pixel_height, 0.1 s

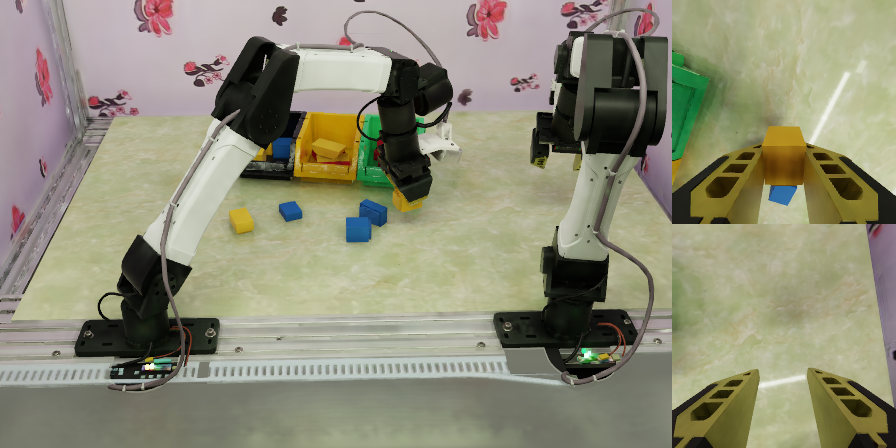R 380 627 1134, 6 93 37, 99 0 -15, 47. L 124 682 1120, 17 98 8, 37 1 -93, 30. Camera 748, 0 55 83, 100 0 0

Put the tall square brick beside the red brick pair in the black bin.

R560163121500500500501 L393155141501518495490
